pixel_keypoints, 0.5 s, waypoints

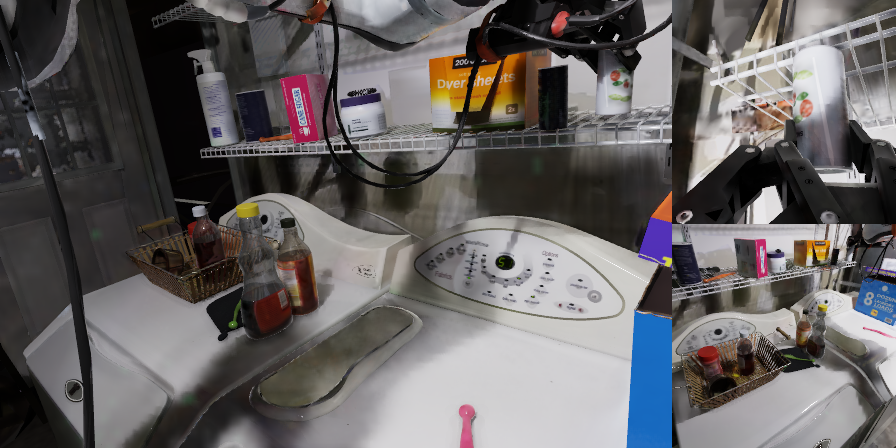R 358 -209 566, 78 46 42, -37 -22 91, 41. Camera 416, -13 -95 -29

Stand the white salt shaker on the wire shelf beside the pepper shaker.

R745162517801253554785255490
